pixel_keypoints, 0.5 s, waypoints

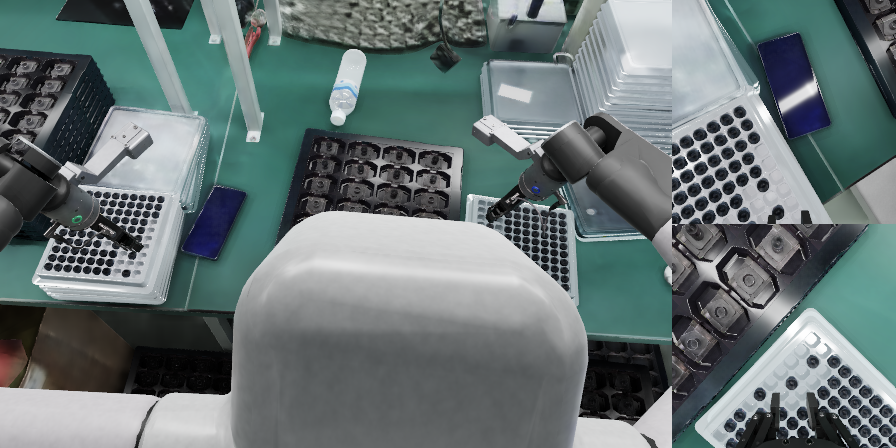R 310 -20 967, -11 34 93, 85 -45 27, 24. L -358 32 875, 12 35 93, 83 47 -29, 24. Camera 903, 0 -52 -85

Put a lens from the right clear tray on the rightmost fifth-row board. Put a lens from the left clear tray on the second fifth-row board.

R689449503653495503667482502 L248499496296545497281529495
